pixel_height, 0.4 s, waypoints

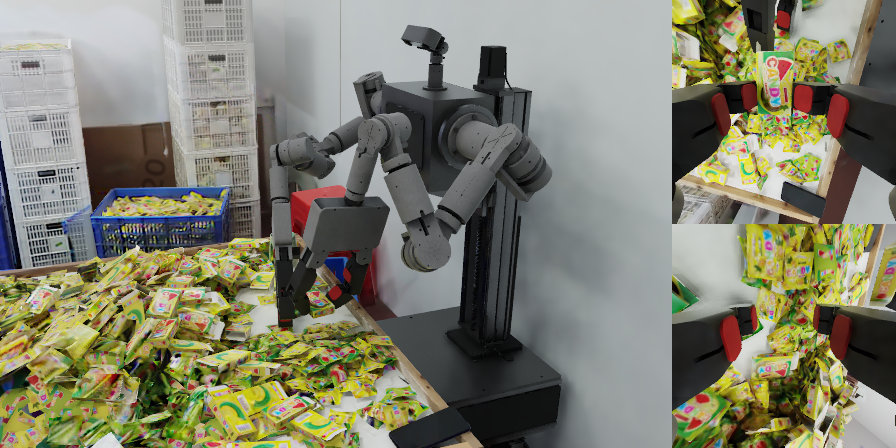R -128 824 1558, 7 79 -60, 9 -61 -79, 106. L -31 735 1450, -23 96 17, 89 14 43, 28. Camera 883, 0 34 94, 100 0 0

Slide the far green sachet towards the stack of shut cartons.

R282320060500500500499 L323306148500500500490
